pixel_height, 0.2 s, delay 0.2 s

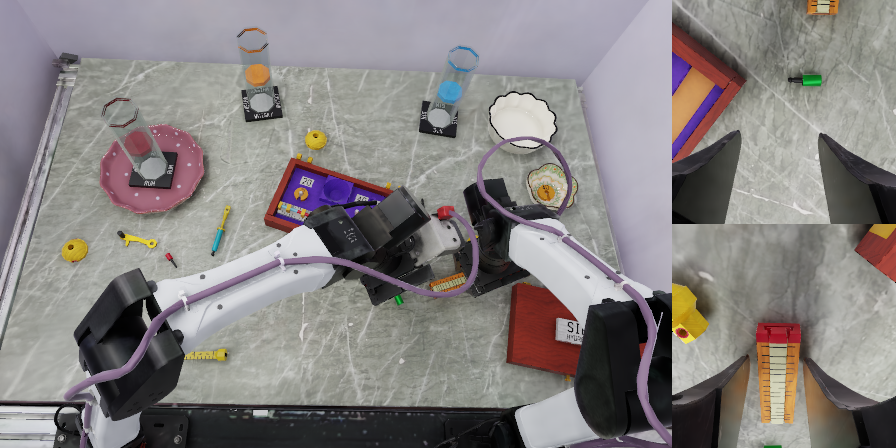R 282 833 263, 25 96 9, 34 0 -94, 40. L 115 750 242, 49 86 18, 34 0 -94, 59. Camera 851, 4 92 40, 100 -5 0

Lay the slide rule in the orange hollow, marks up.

R470276020501502499499 L385271103500500500501
